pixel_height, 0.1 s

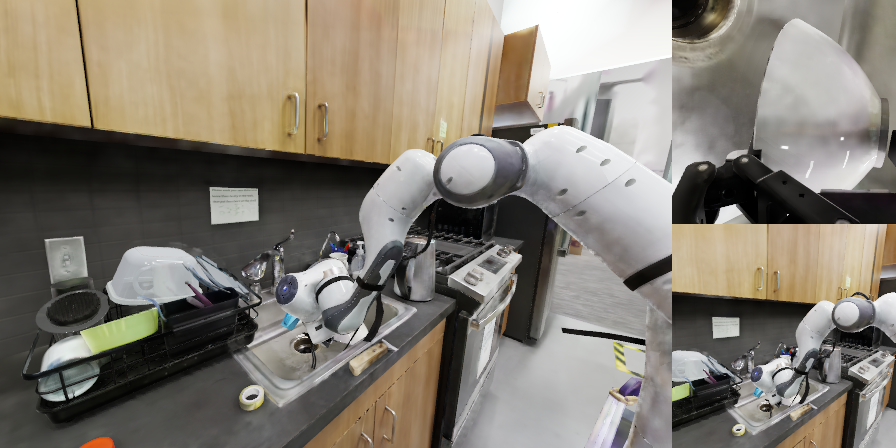R 29 475 764, 40 66 63, 38 -75 55, 89. Camera 558, 1 17 99, 100 -3 0

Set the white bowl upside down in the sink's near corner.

R340330077493499501499
